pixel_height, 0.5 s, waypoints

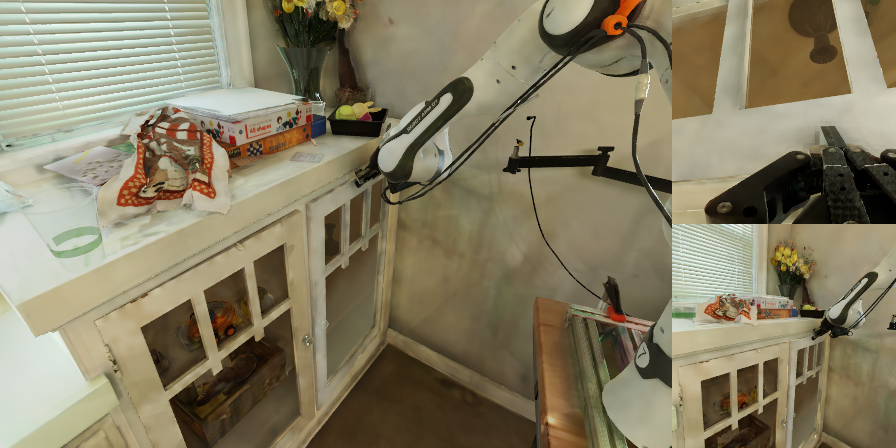R 70 450 1000, -46 74 49, -74 -2 -67, 0. Camera 720, 0 51 86, 100 0 0

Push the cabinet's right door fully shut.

R360187259500499498501
